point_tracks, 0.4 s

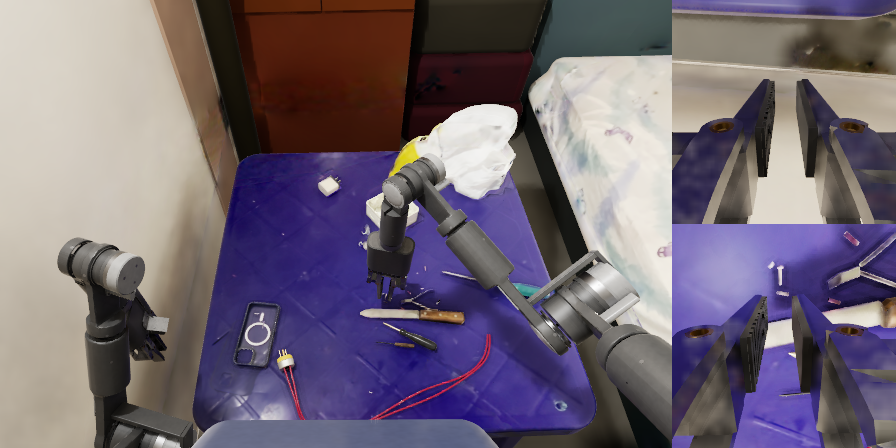R 111 155 1025, 3 62 78, 97 18 -17, 15. L -355 255 910, 3 62 78, 6 78 -62, 14. Camera 957, -3 -62 -79
0: (388.7, 263.3, 0.931)
1: (377.6, 291.2, 1.028)
2: (393.0, 294.4, 1.022)
10: (135.4, 324.8, 0.816)
11: (156.4, 359.7, 0.899)
12: (159.5, 343.5, 0.920)

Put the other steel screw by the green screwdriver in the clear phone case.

0: (388.9, 264.2, 0.937)
1: (377.7, 291.7, 1.035)
2: (393.4, 295.1, 1.028)
10: (134.0, 325.9, 0.814)
11: (155.3, 361.4, 0.897)
12: (158.6, 344.0, 0.919)
